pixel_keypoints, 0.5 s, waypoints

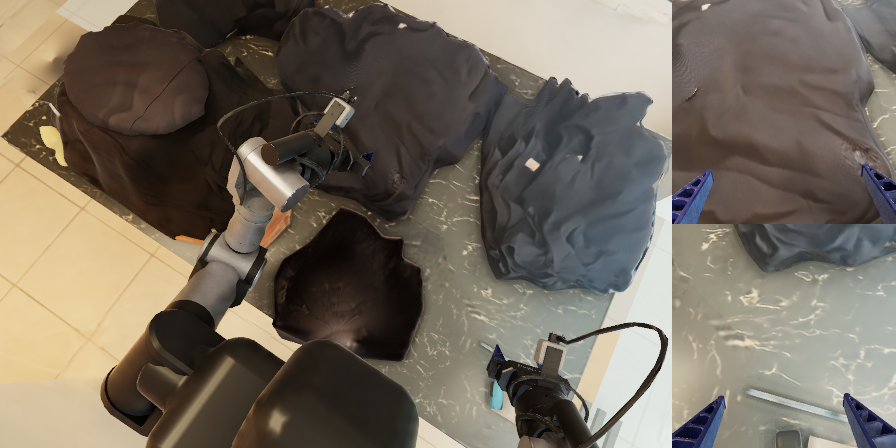R 377 269 823, 18 -34 92, 96 25 -9, 81. L 36 -187 869, 54 -40 74, 75 62 -22, 103. Camera 981, 0 -31 -95

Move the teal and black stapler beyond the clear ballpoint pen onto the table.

R698815499653751506697766510
